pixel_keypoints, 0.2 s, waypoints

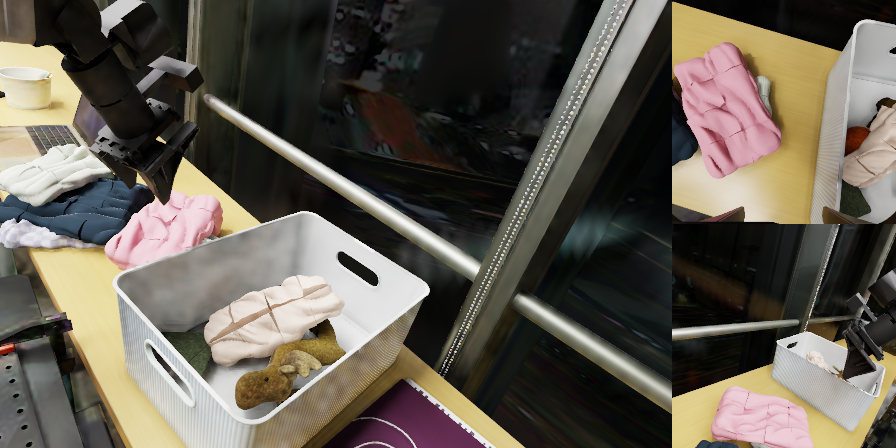R -275 -50 621, 13 54 83, 85 36 -37, 67. Camera 551, 21 -85 -48

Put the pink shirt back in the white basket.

R227325475258404481303436485
